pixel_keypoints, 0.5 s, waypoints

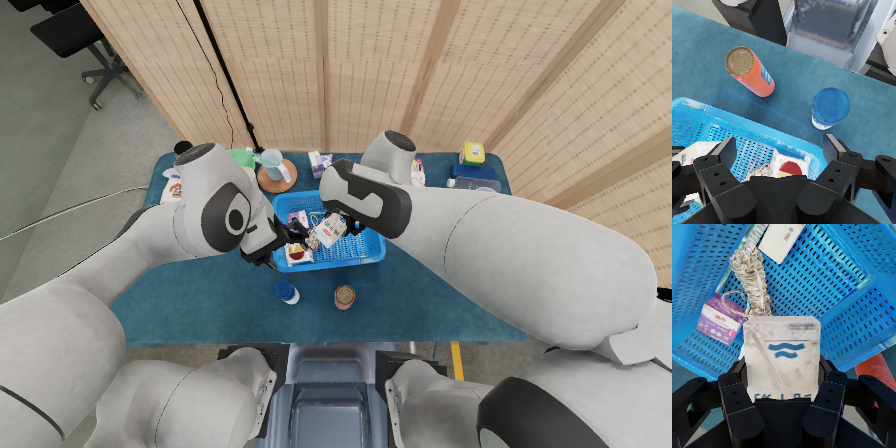R 2 1 750, -37 49 79, 71 69 -10, 59. L -116 81 647, 32 58 75, -87 50 -2, 80. Camera 871, 1 -38 -92

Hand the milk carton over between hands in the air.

R528479449500498452503517446 L429483504455546477473493513
